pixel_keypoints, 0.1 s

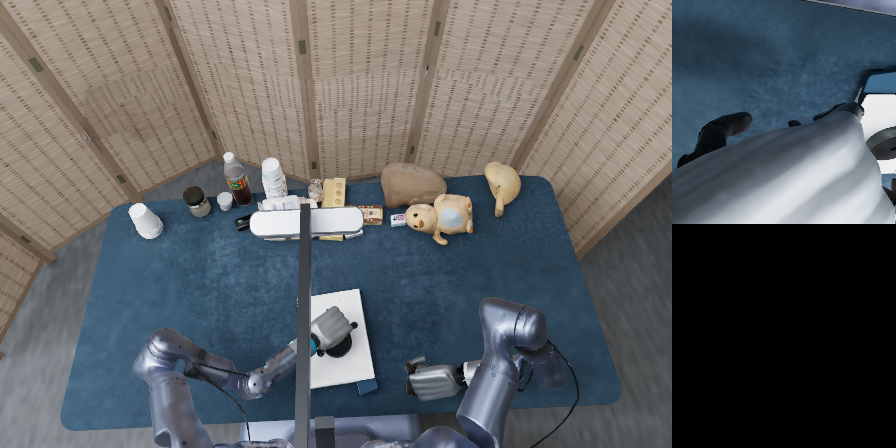R 221 375 1122, -5 15 99, -98 17 -8, 57, tips 15 78 127, 16 125 150, -9 77 98, -18 85 79, -40 99 85. L -2 312 1214, 7 49 87, 74 -61 28, 92, tips -18 69 130, -9 150 142, 9 86 83, 29 82 79, 45 94 67. Camera 1269, -2 -50 -87

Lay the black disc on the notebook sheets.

R600736500604717500571726500t500501499i500499500 L486648477506646480473691478t500501500i500499500
